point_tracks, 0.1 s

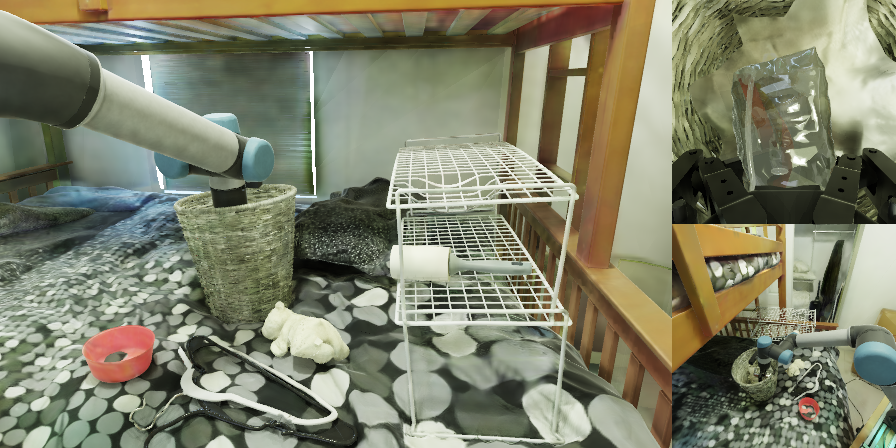R -229 56 1053, 3 92 39, 97 8 -25, 7. Camera 511, -1 -95 -30
0: (229.9, 199.4, 1.005)
1: (230.8, 248.0, 1.056)
2: (241.4, 249.1, 1.049)

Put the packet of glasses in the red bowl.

0: (229.8, 198.2, 1.005)
1: (232.1, 247.0, 1.055)
2: (240.1, 247.8, 1.050)
